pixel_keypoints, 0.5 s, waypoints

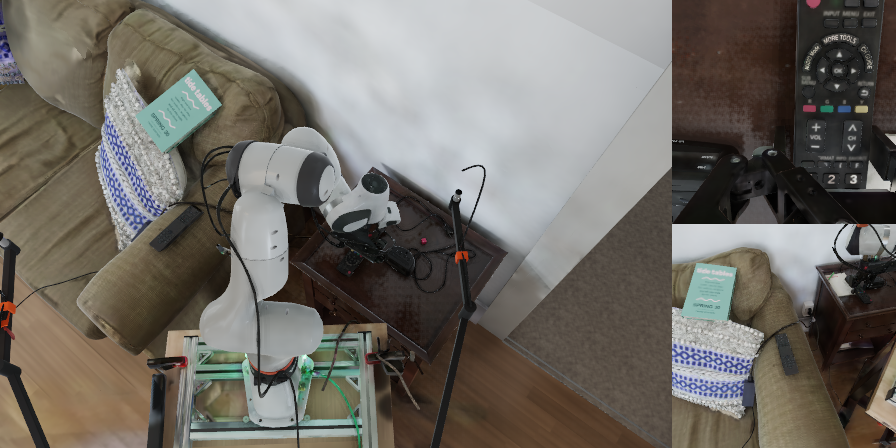R 78 75 1729, -6 52 85, -82 -51 25, 60. Camera 1596, -1 -45 -89

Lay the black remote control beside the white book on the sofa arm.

R530507500531541503522532496
